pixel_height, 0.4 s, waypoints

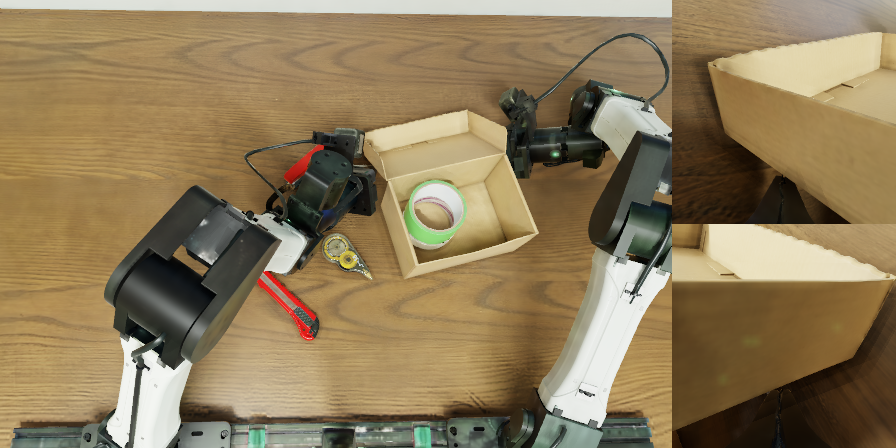R 275 773 407, -85 50 18, 40 38 83, 0. L 84 759 354, 57 50 65, 81 -50 -32, 0. Camera 786, 3 94 33, 100 -3 0

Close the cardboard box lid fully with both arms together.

R480137041502506505500 L372162046494500495500
